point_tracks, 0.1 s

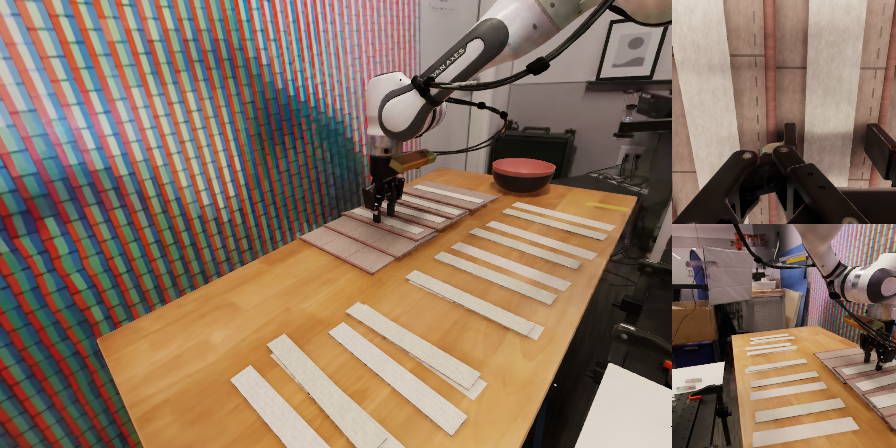R 128 -21 873, 5 91 40, -74 31 -60, 48. Camera 396, -9 -90 -43
0: (384.4, 172.2, 0.824)
1: (392.1, 212.5, 0.893)
2: (375.4, 219.9, 0.852)

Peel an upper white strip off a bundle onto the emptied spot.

0: (387.5, 161.8, 0.797)
1: (395.8, 204.2, 0.865)
2: (378.4, 211.7, 0.824)
